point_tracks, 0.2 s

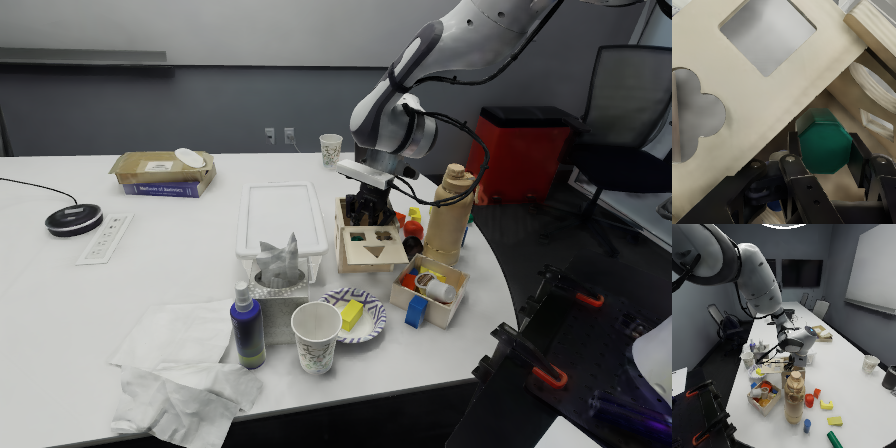R 61 31 903, -27 93 26, -76 -37 54, 38. Camera 605, 4 -83 -56
0: (374.6, 190.6, 0.871)
1: (369.9, 240.9, 0.887)
2: (351.5, 231.9, 0.918)

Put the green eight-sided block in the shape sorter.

0: (373.0, 191.5, 0.873)
1: (361.0, 238.3, 0.901)
2: (354.8, 235.0, 0.911)
